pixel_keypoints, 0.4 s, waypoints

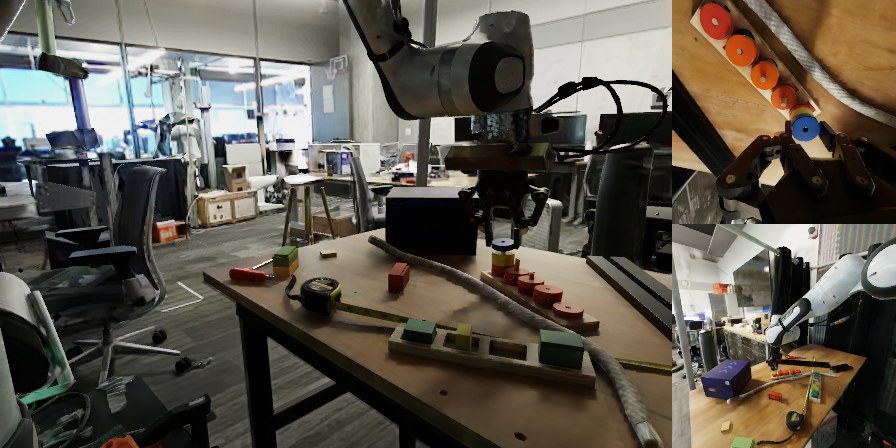R 281 28 692, 14 94 31, -82 -6 56, 36. Camera 257, -3 -98 -21

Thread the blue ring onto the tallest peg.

R667427508674530523662529494
